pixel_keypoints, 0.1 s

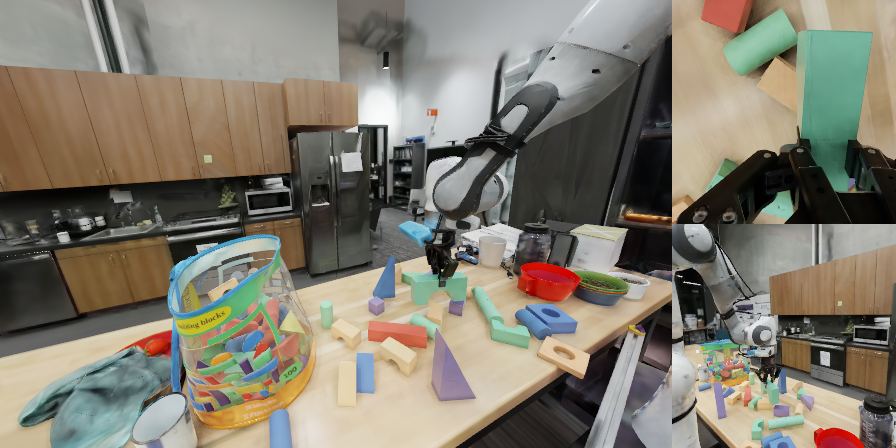R 301 165 650, 7 97 24, -7 -24 97, 28. Camera 475, -7 -96 -27

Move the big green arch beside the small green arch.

R618532424616596452613590412
